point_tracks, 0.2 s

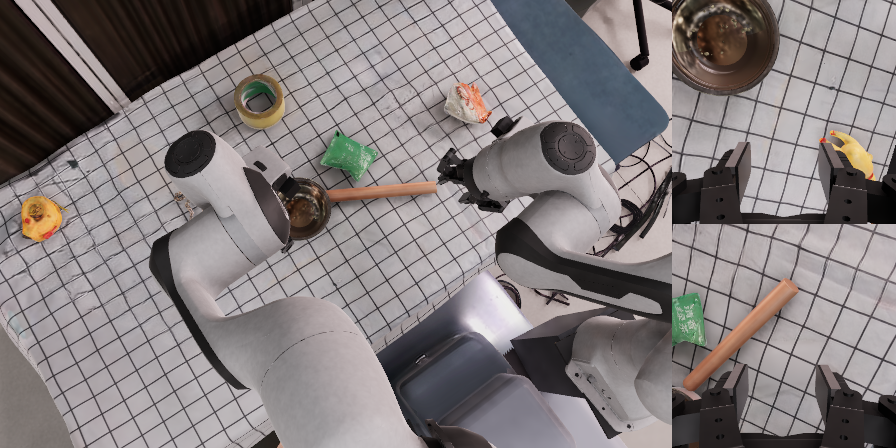R 211 -64 1017, -22 9 97, 75 66 11, 42. L -109 20 995, 21 32 92, 73 58 -36, 42. Camera 1184, 0 -23 -97
0: (488.0, 176.4, 0.901)
1: (443.2, 176.2, 1.014)
2: (468.6, 199.4, 1.021)
10: (249.1, 211.8, 0.885)
11: (285.6, 246.1, 0.984)
12: (260.9, 225.1, 1.007)

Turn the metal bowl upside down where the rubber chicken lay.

0: (465.6, 183.5, 0.923)
1: (420.7, 183.6, 1.033)
2: (447.0, 204.5, 1.043)
10: (239.6, 200.0, 0.911)
11: (280.9, 233.7, 1.007)
12: (255.4, 216.5, 1.032)
